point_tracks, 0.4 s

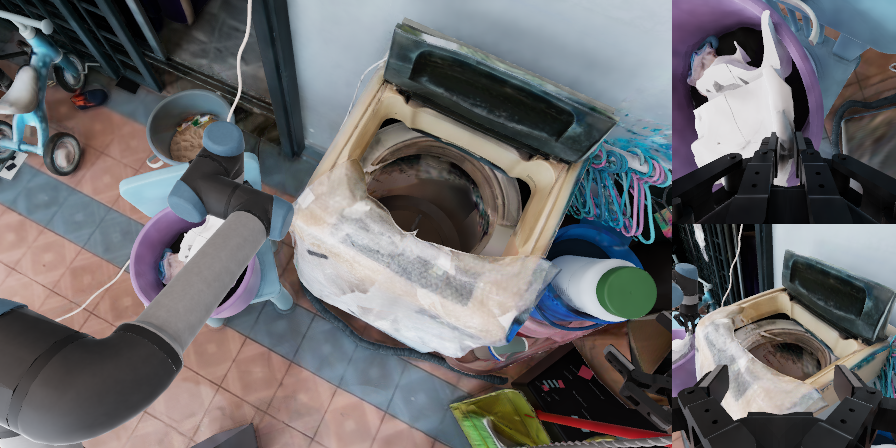R 406 149 572, -43 -63 65, 88 -45 15, 85. L -266 -30 1056, -18 47 87, 74 -51 43, 12. Camera 1666, 0 -32 -95
0: (728.9, 416.9, 0.494)
1: (606.7, 353.9, 0.564)
2: (667.1, 315.9, 0.580)
10: (227.2, 185.8, 0.952)
11: (234.5, 208.8, 1.063)
12: (223.5, 215.3, 1.049)

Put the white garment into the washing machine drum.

0: (728.7, 417.0, 0.494)
1: (606.5, 353.9, 0.564)
2: (667.0, 315.9, 0.580)
10: (197.4, 164.9, 0.817)
11: (212.5, 191.1, 0.930)
12: (205.2, 196.6, 0.923)
